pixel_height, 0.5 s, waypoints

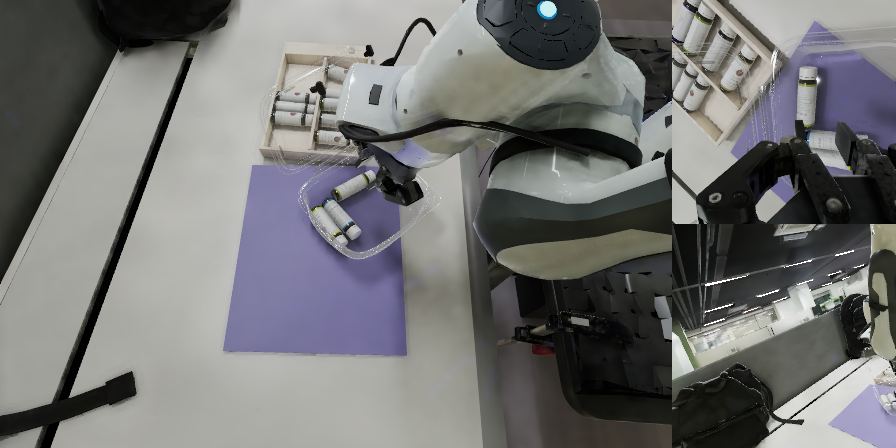R 47 459 319, -21 92 32, 49 39 -78, 33. Camera 566, 0 89 45, 100 0 0

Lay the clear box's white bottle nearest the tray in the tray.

R371167100504501501499
